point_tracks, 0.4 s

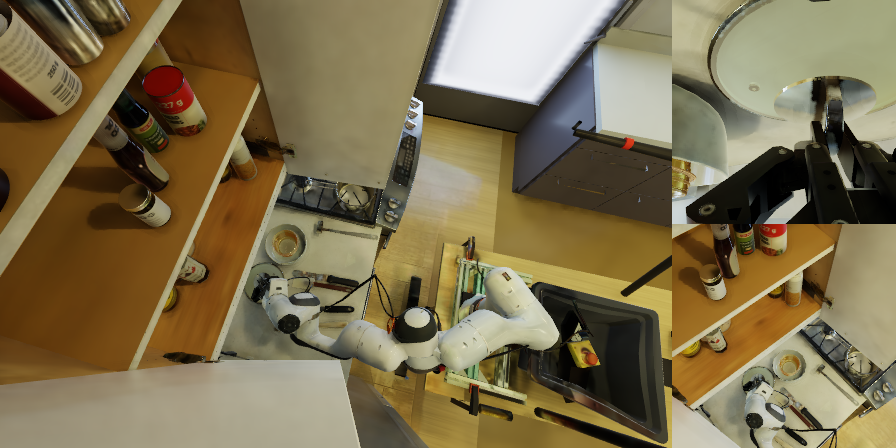R -304 234 1298, -46 -24 85, -76 61 -23, 14. Camera 1352, 0 -36 -93
0: (269.8, 294.0, 1.196)
1: (264.9, 278.6, 1.302)
2: (258.1, 284.1, 1.294)

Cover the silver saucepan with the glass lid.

0: (263.0, 291.9, 1.123)
1: (256.9, 277.0, 1.228)
2: (252.7, 280.4, 1.224)
